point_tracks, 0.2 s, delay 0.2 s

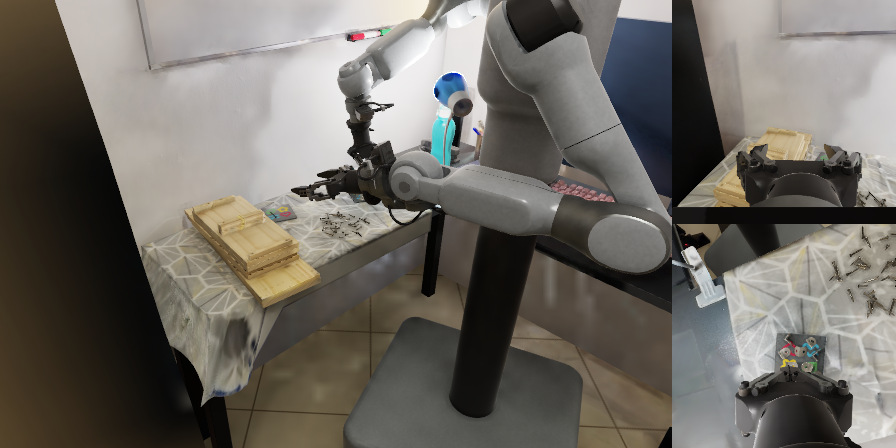R 96 -130 1479, 16 86 49, -92 31 -24, 0. L -65 -92 1081, -76 -5 65, 60 -43 67, 89. Camera 682, 0 -86 -51
0: (362.4, 143.8, 1.420)
1: (370.8, 180.1, 1.481)
2: (364.7, 182.0, 1.476)
10: (348.9, 182.2, 1.003)
11: (321.9, 173.5, 1.118)
12: (290.2, 192.1, 1.044)

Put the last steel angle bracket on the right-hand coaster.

0: (363.0, 149.0, 1.427)
1: (373.0, 184.3, 1.489)
2: (364.0, 187.2, 1.482)
